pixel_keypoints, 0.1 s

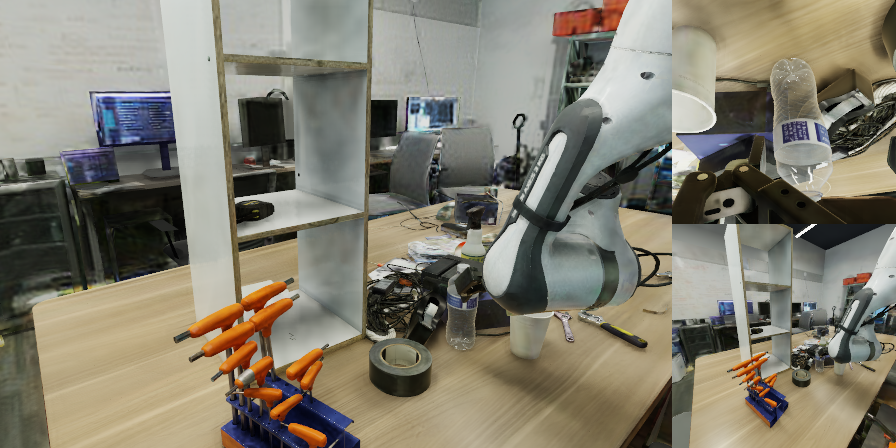R 289 143 790, -9 58 81, -99 4 -14, 88. Camera 543, 0 -96 -29

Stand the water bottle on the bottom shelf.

R671561526672600525618606526
